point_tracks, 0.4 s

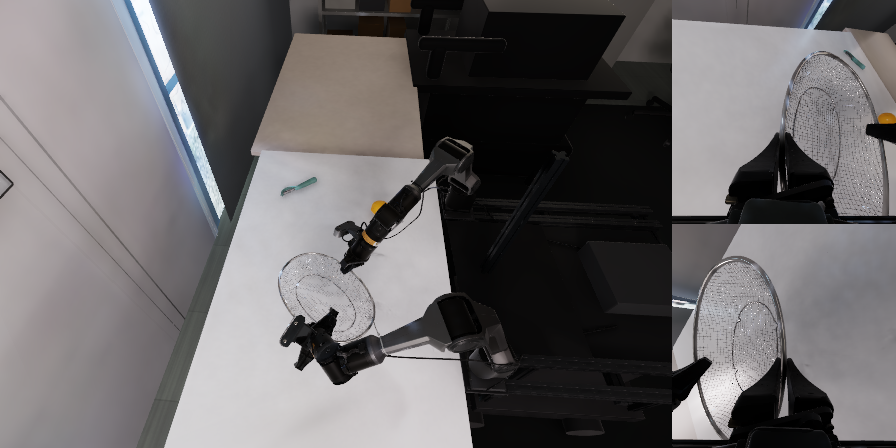R 29 132 1033, -49 67 55, 54 -25 80, 7. L -71 278 920, -32 -3 95, 55 -82 16, 6. Camera 1001, 0 -62 -78
0: (367.5, 242.5, 0.967)
1: (343.2, 270.1, 1.023)
2: (347.9, 266.8, 1.044)
10: (322.1, 345.4, 0.807)
11: (312.1, 324.5, 0.922)
12: (306.4, 333.2, 0.918)

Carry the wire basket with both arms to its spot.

0: (366.2, 253.8, 0.948)
1: (346.4, 286.8, 0.994)
2: (348.5, 283.1, 1.013)
10: (360.8, 372.1, 0.775)
11: (335.3, 354.1, 0.881)
12: (333.0, 362.4, 0.876)
